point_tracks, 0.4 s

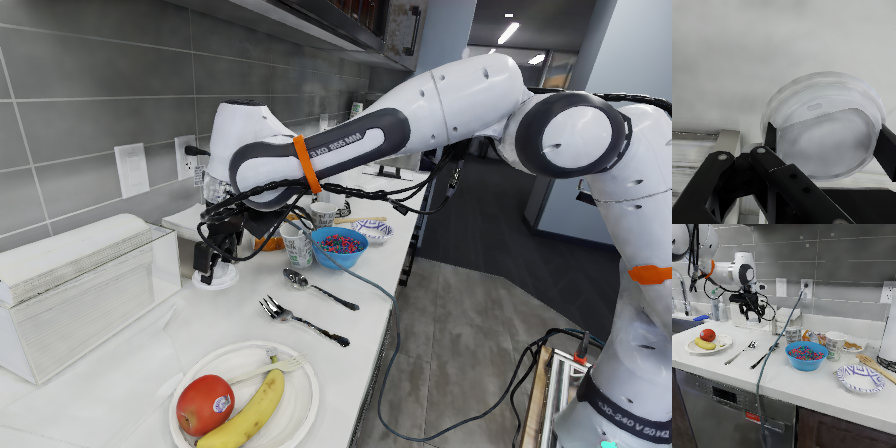R -246 99 671, -28 87 42, -22 36 -90, 70. Camera 491, 11 -91 -40
0: (224.7, 221.3, 0.621)
1: (228.2, 261.6, 0.712)
2: (203.9, 283.4, 0.630)

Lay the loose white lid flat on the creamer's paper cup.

0: (291.1, 174.0, 0.677)
1: (290.1, 216.9, 0.769)
2: (269.3, 230.4, 0.691)
